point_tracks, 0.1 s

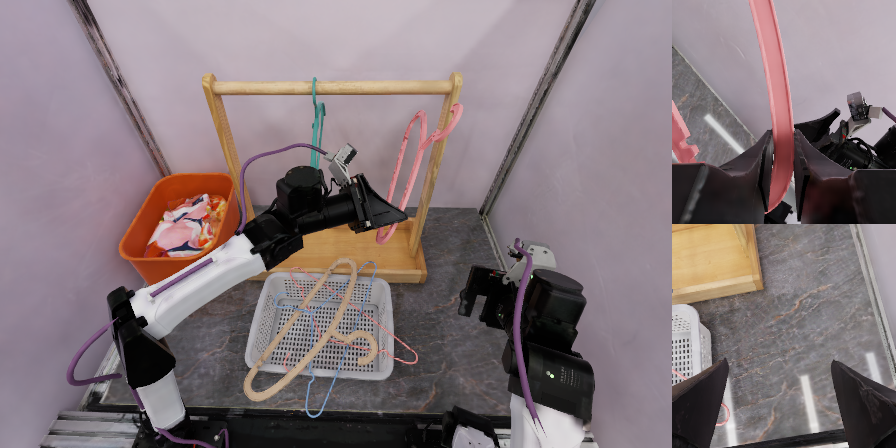R 297 143 613, 15 -29 94, 98 18 -10, 85. L 117 -18 596, 94 -25 25, 22 -11 -97, 15. Camera 849, -2 -68 -73
0: (511.2, 335.5, 0.500)
1: (460.4, 291.5, 0.618)
2: (515.5, 302.5, 0.608)
10: (338.5, 230.3, 0.567)
11: (401.2, 213.0, 0.579)
12: (393.6, 215.6, 0.613)

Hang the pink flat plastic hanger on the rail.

0: (511.0, 335.5, 0.500)
1: (460.4, 291.5, 0.618)
2: (515.4, 302.5, 0.608)
10: (358.7, 221.8, 0.542)
11: (415.8, 186.9, 0.555)
12: (412.3, 190.7, 0.575)
